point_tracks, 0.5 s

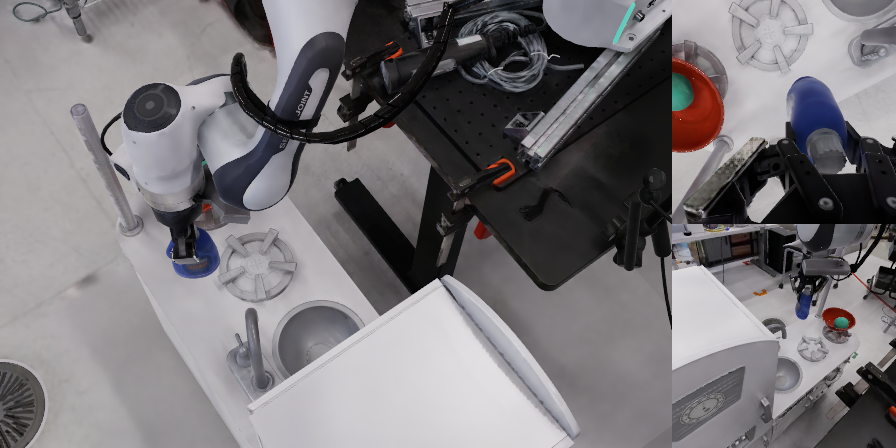R -222 29 1300, -1 48 88, 12 87 -48, 43. Camera 1381, 0 -46 -89
0: (177.7, 203.6, 1.195)
1: (188.5, 225.4, 1.315)
2: (190.3, 261.7, 1.285)

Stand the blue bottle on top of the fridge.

0: (221.4, 184.0, 1.037)
1: (232.7, 222.0, 1.149)
2: (232.7, 236.6, 1.139)
